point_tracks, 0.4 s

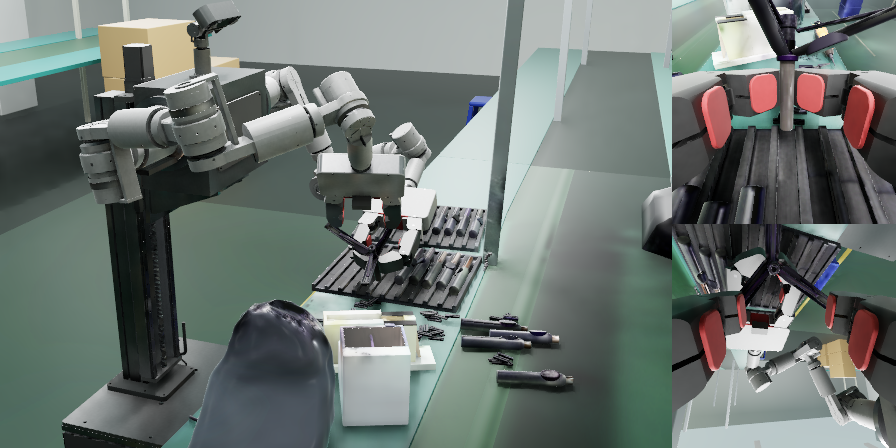R 66 -13 1842, 5 37 93, -100 -4 7, 106. L 94 108 1928, -32 67 -67, -93 -8 36, 2. Camera 852, 0 -94 -34
0: (363.5, 197.4, 1.730)
1: (391.9, 219.4, 1.837)
2: (337.4, 217.4, 1.846)
10: (388.7, 235.0, 2.009)
11: (370.6, 268.0, 1.932)
12: (379.3, 268.9, 1.924)

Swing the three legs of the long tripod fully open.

0: (371.2, 197.6, 1.747)
1: (399.0, 219.4, 1.853)
2: (345.0, 217.4, 1.862)
10: (388.8, 234.0, 2.008)
11: (371.1, 266.9, 1.930)
12: (378.9, 267.7, 1.923)
